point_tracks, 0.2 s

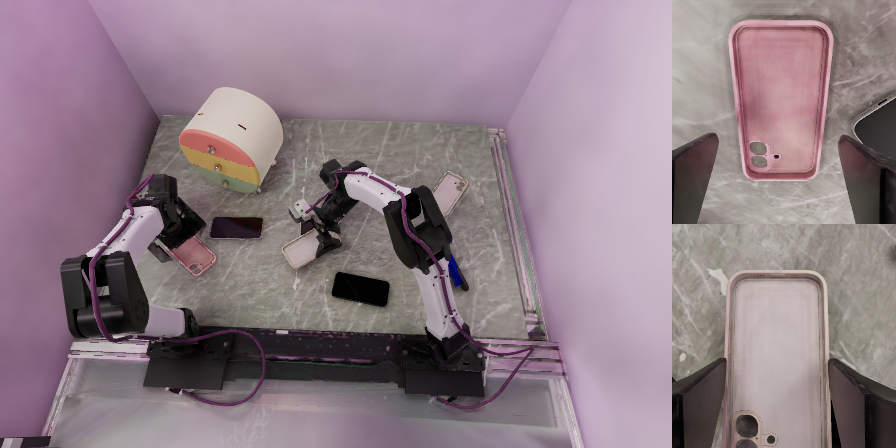R -68 50 1012, -69 67 28, -54 -73 42, 75. L -407 52 1008, -30 22 93, 65 -66 37, 89. Camera 974, 1 -47 -88
0: (341.7, 212.1, 0.978)
1: (319.9, 256.5, 0.992)
2: (301.6, 229.7, 1.031)
10: (178.6, 234.9, 0.897)
11: (198.7, 229.8, 1.028)
12: (165.8, 257.9, 0.988)

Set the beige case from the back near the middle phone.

0: (325.3, 223.7, 0.964)
1: (305.1, 268.1, 0.976)
2: (287.4, 247.3, 1.005)
10: (178.6, 234.9, 0.897)
11: (198.8, 229.7, 1.028)
12: (165.7, 258.0, 0.988)
